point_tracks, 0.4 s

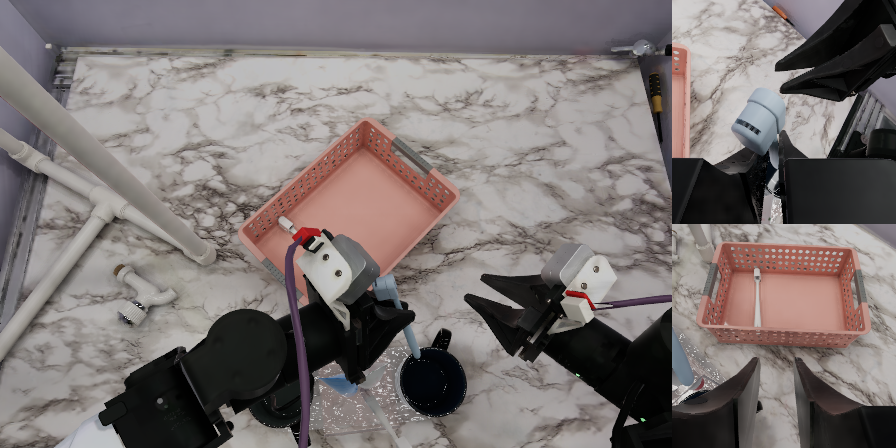R 167 74 534, -71 -54 46, 68 -70 23, 26. L 67 90 491, 86 -38 34, 50 57 -65, 8. Camera 756, 0 -34 -94
0: (583.2, 359.1, 0.479)
1: (470.5, 303.9, 0.528)
2: (495.2, 274.1, 0.539)
10: (298.1, 365.1, 0.451)
11: (407.9, 319.6, 0.482)
12: (392.1, 301.3, 0.500)

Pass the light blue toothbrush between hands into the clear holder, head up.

0: (584.9, 361.1, 0.478)
1: (470.9, 308.6, 0.530)
2: (494.9, 278.5, 0.542)
10: (293.4, 414.8, 0.430)
11: (413.0, 373.9, 0.455)
12: (403.2, 354.9, 0.465)
